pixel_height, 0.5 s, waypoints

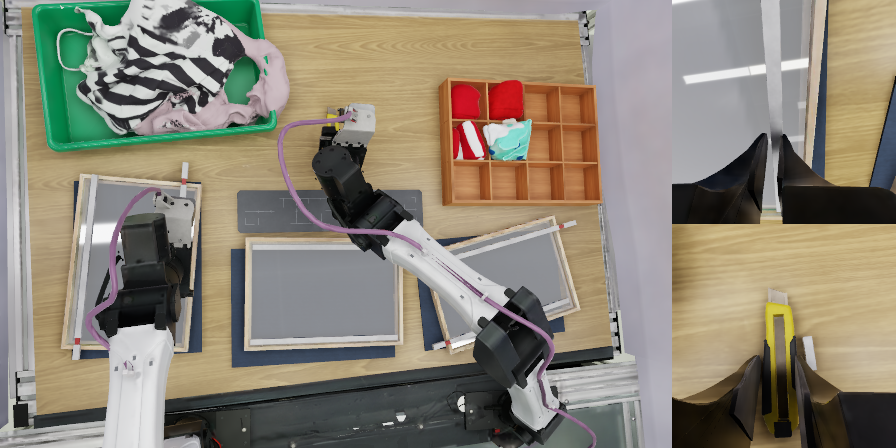R 150 840 216, 0 52 85, 100 0 0, 28. L -128 831 -29, 2 96 29, 100 0 -7, 9. Camera 864, 18 98 7, 98 -18 0

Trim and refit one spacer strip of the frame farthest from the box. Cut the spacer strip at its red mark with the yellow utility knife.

R359148077464518532472 L202294078500545501491
